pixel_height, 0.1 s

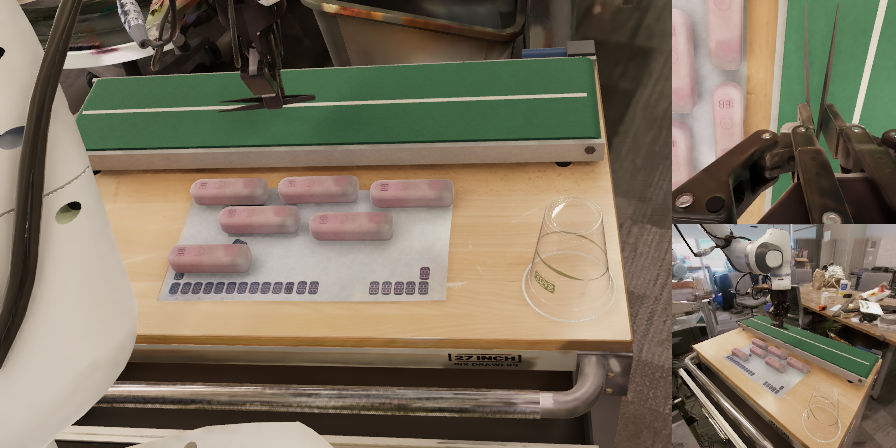R -173 597 791, -2 100 0, 6 0 100, 13. Camera 697, -12 72 68, 99 16 0

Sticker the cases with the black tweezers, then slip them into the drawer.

R292096109500484495501
